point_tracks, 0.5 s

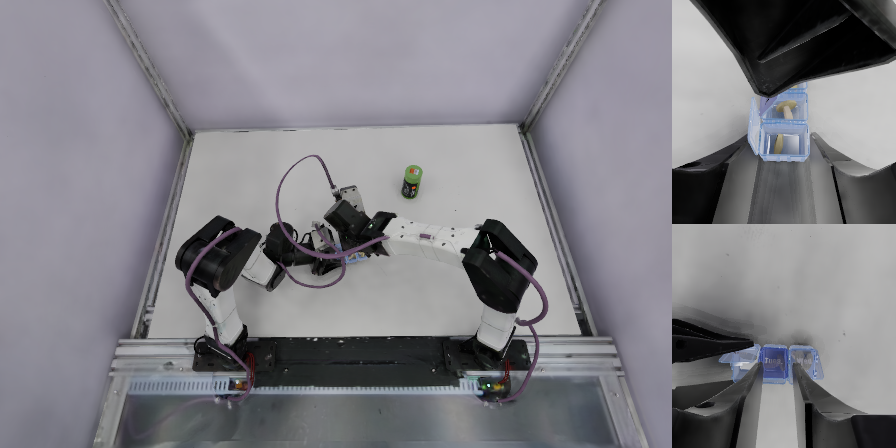R 42 45 990, -14 -11 98, 96 -26 11, 24. L 13 87 1020, 94 -9 32, 25 83 -50, 39. Camera 955, -4 -50 -87
0: (361.0, 248.8, 0.872)
1: (343.9, 243.0, 0.987)
2: (359.7, 238.7, 0.992)
10: (298.0, 260.9, 0.981)
11: (343.3, 265.0, 1.005)
12: (337.8, 246.4, 1.034)

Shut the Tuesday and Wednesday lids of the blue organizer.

0: (363.4, 263.0, 0.904)
1: (348.2, 256.8, 1.022)
2: (363.3, 252.8, 1.025)
10: (298.0, 261.0, 0.981)
11: (341.5, 258.7, 1.015)
12: (339.6, 252.4, 1.025)
